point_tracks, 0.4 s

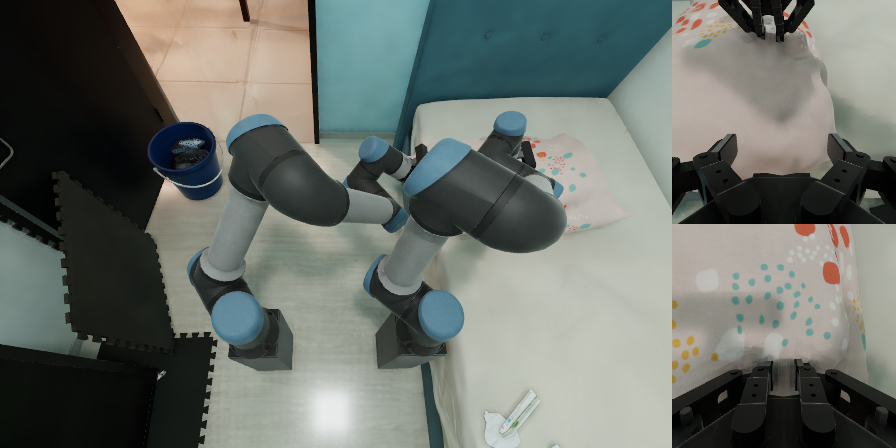R 532 -125 1083, 28 47 84, -6 88 -47, 17. L 319 -119 1063, 78 31 55, -3 88 -47, 85. Camera 1493, 2 -47 -88
0: (501.4, 163.8, 0.982)
1: (495.3, 181.8, 1.092)
2: (497.2, 191.1, 1.074)
10: (409.9, 172.8, 0.997)
11: (435.8, 201.3, 1.038)
12: (432.1, 174.5, 1.088)

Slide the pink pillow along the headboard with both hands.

0: (501.3, 163.9, 0.982)
1: (495.7, 183.9, 1.088)
2: (496.8, 188.9, 1.078)
10: (411.6, 174.4, 1.003)
11: (437.7, 202.8, 1.042)
12: (434.3, 176.1, 1.091)
